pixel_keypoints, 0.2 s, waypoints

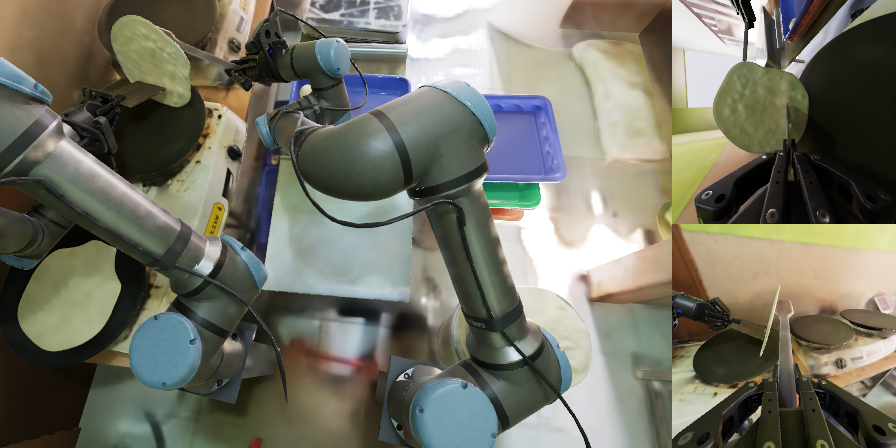R -258 -389 911, -85 -16 50, 36 -87 33, 24. L -547 -312 919, 27 -66 70, -10 70 71, 6. Camera 965, -2 -36 -93

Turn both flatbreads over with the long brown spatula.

R434264498396272503400264494 L249347496286319493284309499
